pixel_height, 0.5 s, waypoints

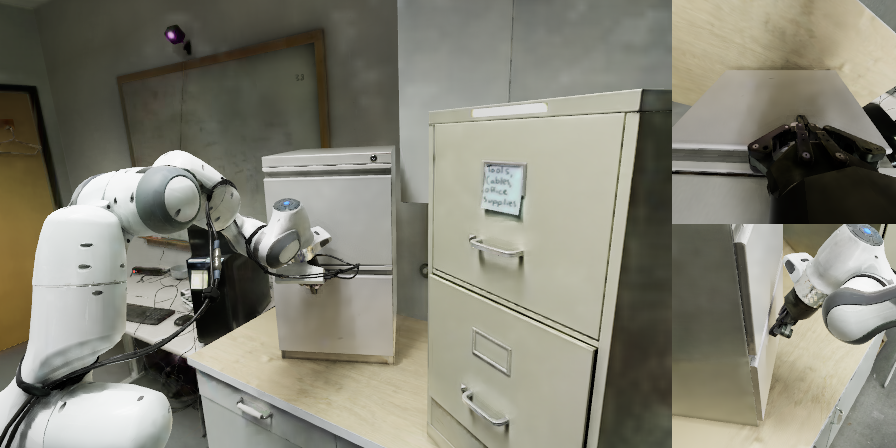R -92 468 1114, 11 87 48, -98 2 20, 0. Camera 739, -1 23 97, 100 5 0

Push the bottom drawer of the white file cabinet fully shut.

R313288279501502502540
